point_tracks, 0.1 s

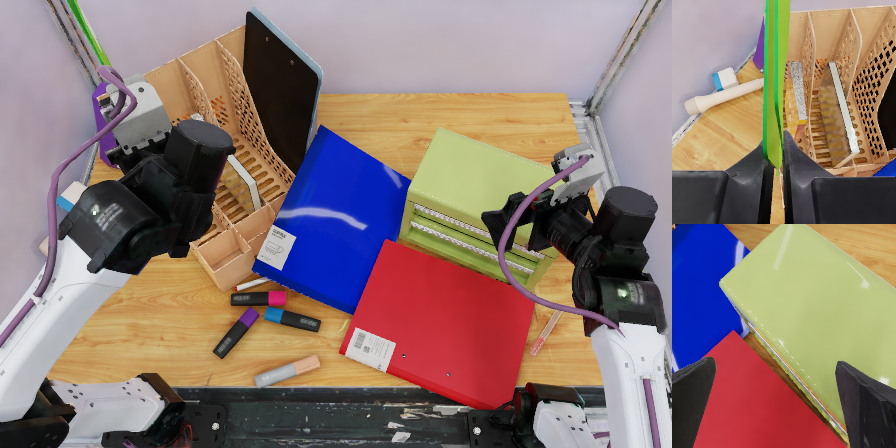R 273 -26 831, -40 -58 71, 92 -27 29, 91. L -248 -93 721, -49 -59 63, 86 -46 24, 5. Camera 972, -1 -51 -86
0: (568.1, 255.9, 0.746)
1: (483.2, 216.9, 0.815)
2: (542.1, 197.9, 0.847)
10: (178.2, 205.9, 0.645)
11: (159.0, 150.5, 0.724)
12: (141.8, 158.3, 0.718)

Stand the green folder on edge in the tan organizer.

0: (568.1, 256.0, 0.746)
1: (483.1, 216.9, 0.815)
2: (542.0, 197.9, 0.847)
10: (199.5, 201.8, 0.689)
11: (166.0, 152.0, 0.759)
12: (153.6, 159.4, 0.754)
